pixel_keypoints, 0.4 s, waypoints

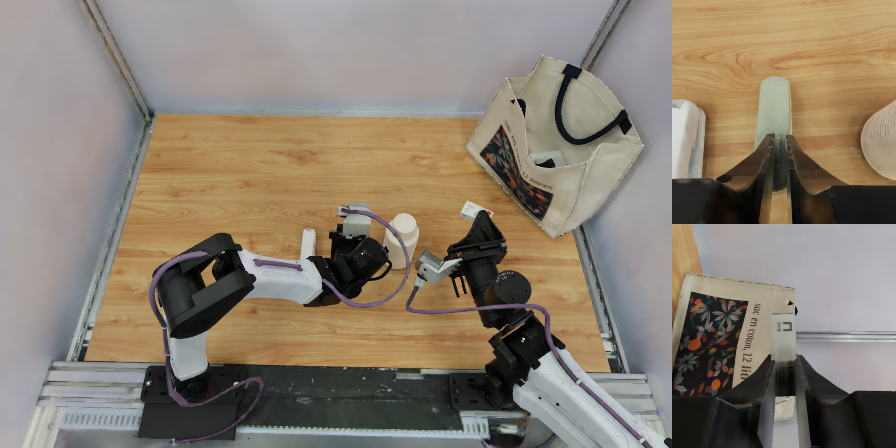R 270 -7 854, -20 -84 50, 0 -51 -86, 15. L 30 39 1013, 7 -57 82, 100 9 -2, 8. Camera 970, -1 -50 -86

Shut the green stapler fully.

R666580500639501498643488503 L508588495516535495506534495
